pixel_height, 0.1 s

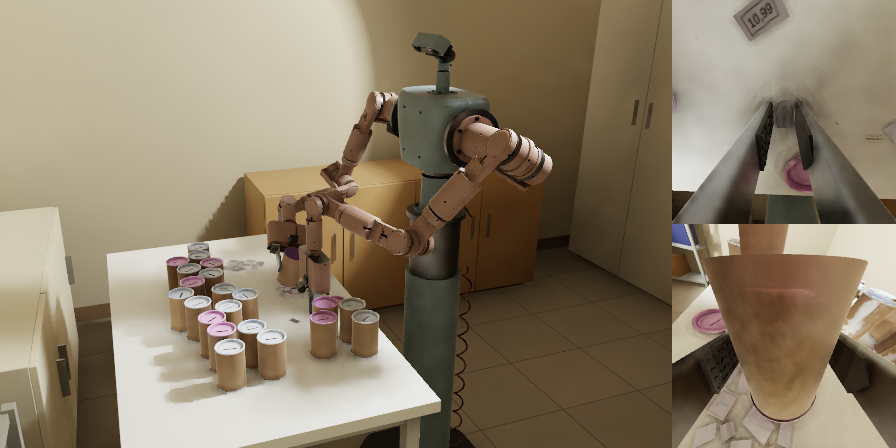R -138 818 1841, 9 37 -92, -96 -23 -19, 70. L -61 893 1700, 0 100 0, -41 0 91, 20. Camera 905, 0 34 94, 100 0 0

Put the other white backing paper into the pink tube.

R292269083500500500490 L315311011500500500488
